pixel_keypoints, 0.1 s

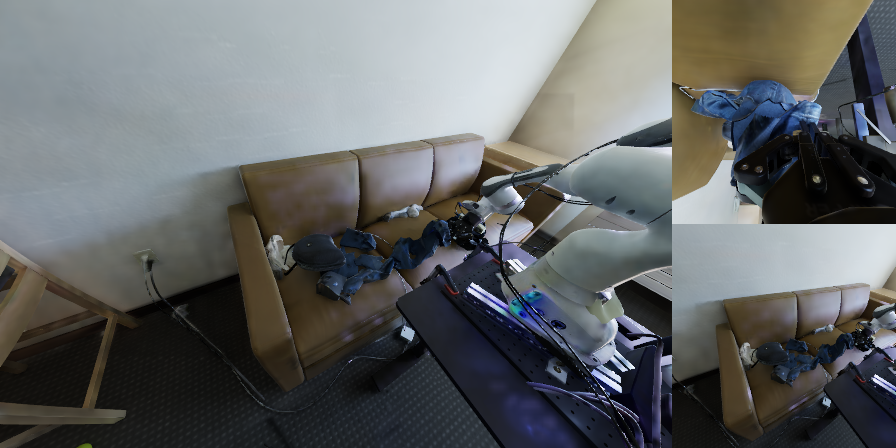R 570 77 970, -72 69 8, 50 59 -63, 8. Camera 839, 6 -74 -67

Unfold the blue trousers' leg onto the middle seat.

R633501521614523512615526522
